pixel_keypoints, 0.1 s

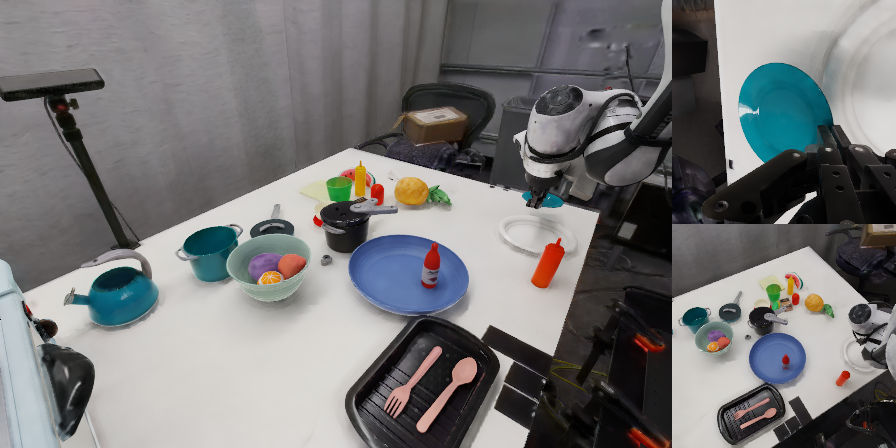R 523 -54 858, 38 48 79, -52 82 -25, 5. Camera 496, -2 -85 -53

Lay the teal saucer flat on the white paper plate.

R707454406701490417699500420
